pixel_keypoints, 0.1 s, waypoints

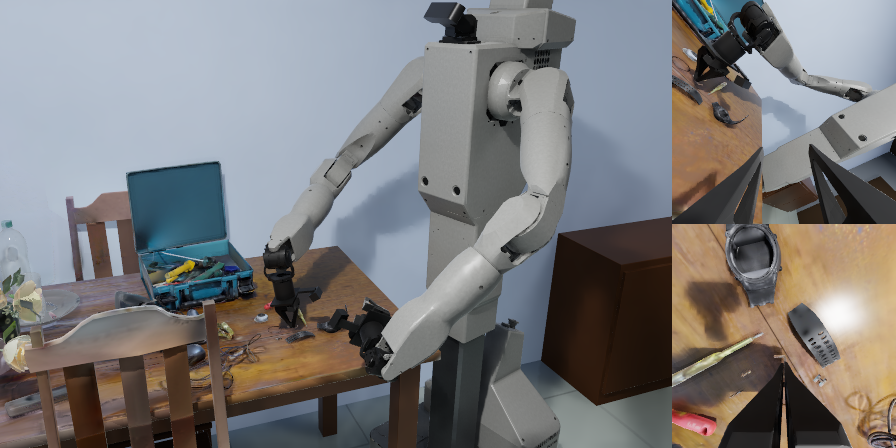R -129 289 1744, 17 93 31, -16 34 -93, 1. L 70 214 1506, -16 -45 88, 46 -82 -33, 52. Base. Head -23 60. Camera 894, 0 -94 -34

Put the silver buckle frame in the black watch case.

R452579494461634491459636496 L538671500536608499520645501 B500500501 E500499
